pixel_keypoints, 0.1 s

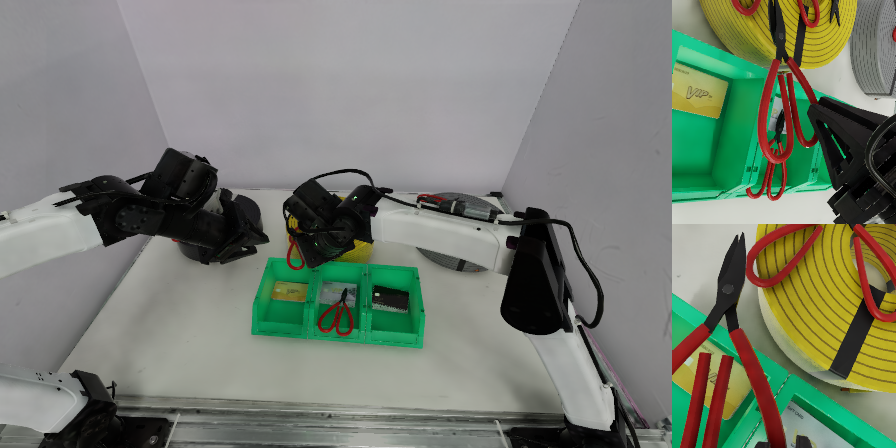R -38 57 704, -23 24 94, 88 -36 31, 9. L -149 37 605, 55 27 79, 75 -59 -31, 31. Camera 662, 1 -76 -65

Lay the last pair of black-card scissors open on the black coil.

R495518488478536492486531488 L365504500429519502413540499
